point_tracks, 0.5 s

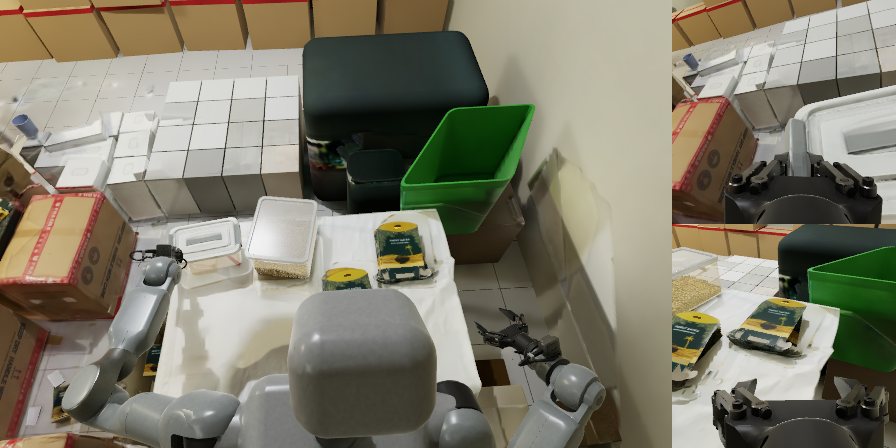R 438 266 1159, -33 -31 89, 90 -38 20, 89. L -578 83 1396, -32 -24 92, 94 -1 33, 22. Camera 1346, -2 -54 -84
0: (518.2, 339.6, 1.052)
1: (471.8, 324.3, 1.148)
2: (503.1, 308.0, 1.170)
10: (167.6, 258.6, 1.286)
11: (176.3, 247.6, 1.403)
12: (163.3, 247.9, 1.389)

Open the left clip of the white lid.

10: (166.6, 256.4, 1.274)
11: (177.9, 245.6, 1.394)
12: (160.4, 246.1, 1.376)
